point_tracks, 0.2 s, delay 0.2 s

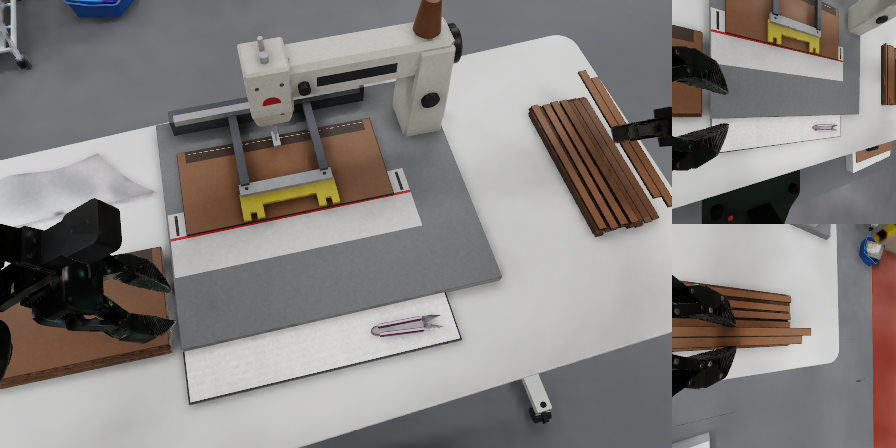R 468 -148 931, -13 -7 99, 97 -21 11, 27. L -215 104 734, 52 29 80, 23 86 -46, 40. Camera 834, 0 -47 -88
0: (680.6, 123.9, 0.812)
1: (613.6, 134.7, 0.928)
2: (640.4, 128.9, 0.933)
10: (83.6, 287.5, 0.638)
11: (168.7, 328.7, 0.720)
12: (164.1, 284.7, 0.748)

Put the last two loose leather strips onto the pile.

0: (664.6, 144.2, 0.856)
1: (604.0, 152.7, 0.972)
2: (626.8, 147.7, 0.977)
10: (83.8, 287.3, 0.638)
11: (168.8, 328.6, 0.720)
12: (164.2, 284.7, 0.748)
